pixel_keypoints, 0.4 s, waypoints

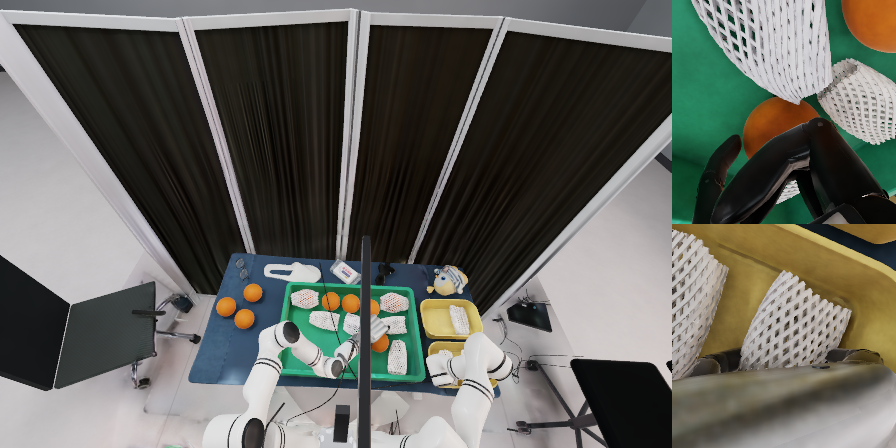R 525 554 1131, -11 46 88, 94 -25 25, 62, tips -14 87 130, -23 139 141, -26 81 85, -45 81 83, -54 83 61. L 165 458 1166, 31 74 60, 73 -58 35, 79, tips 15 78 134, 28 144 140, 27 81 83, 47 80 82, 56 81 61. Camera 1229, 2 -67 -75

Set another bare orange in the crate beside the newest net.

R654710492632714497641709488t500499501 L528639473546649477527680472
